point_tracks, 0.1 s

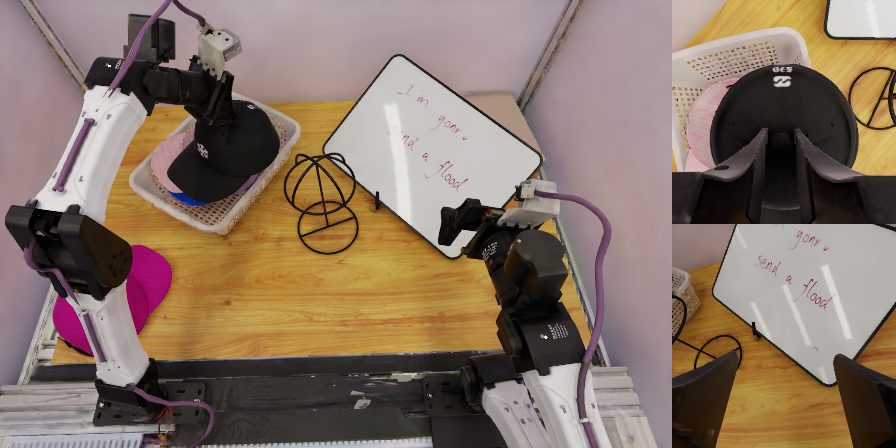R 233 -14 698, -6 -74 67, 97 13 22, 85. L -210 -221 796, 52 -17 83, 72 62 -33, 21. Camera 847, -1 -49 -87
0: (493.1, 273.2, 0.618)
1: (443.6, 211.6, 0.686)
2: (498.0, 219.7, 0.710)
10: (177.1, 106.8, 0.696)
11: (235.7, 116.8, 0.790)
12: (222.7, 106.0, 0.803)

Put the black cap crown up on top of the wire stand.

0: (493.1, 273.2, 0.618)
1: (443.6, 211.5, 0.686)
2: (498.1, 219.7, 0.709)
10: (174.1, 102.3, 0.686)
11: (231.1, 107.7, 0.780)
12: (224.6, 102.1, 0.787)
